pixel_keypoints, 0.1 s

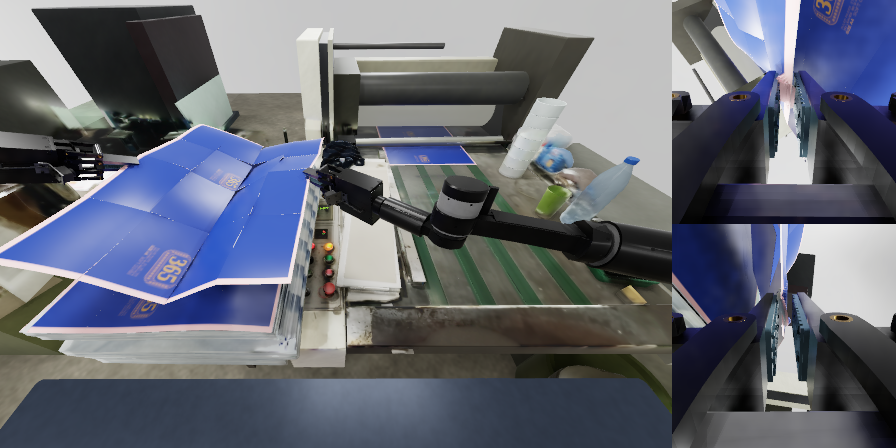R -64 -123 577, -72 -41 56, -15 -70 -70, 9. L -500 -146 554, 62 -15 77, -58 57 58, 9. Base. Camera 647, -1 -71 -70

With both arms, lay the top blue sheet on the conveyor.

R510450500476432495474422505 L218406500295414495296406504 B499490501
